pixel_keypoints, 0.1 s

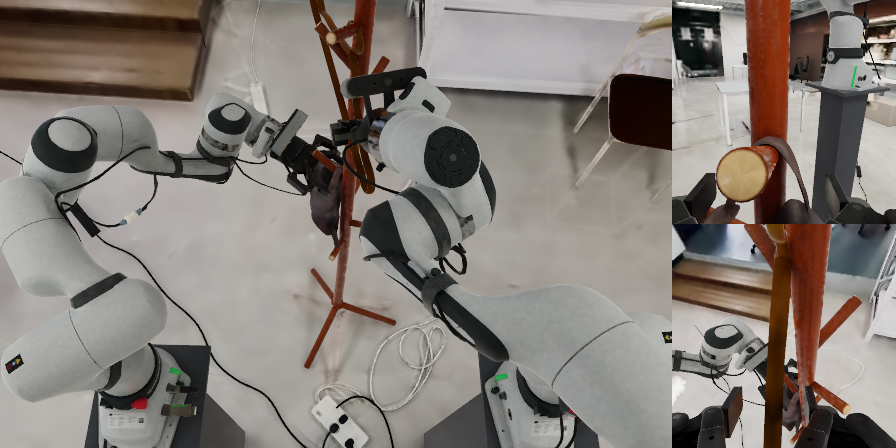R 37 -172 1011, -28 -28 92, 95 -21 22, 55. L 8 -105 1414, 85 52 -4, -49 78 -39, 89. Camera 2353, 2 -43 -90

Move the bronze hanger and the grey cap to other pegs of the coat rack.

R547364500501356499545344500 L462397501493461500515410501
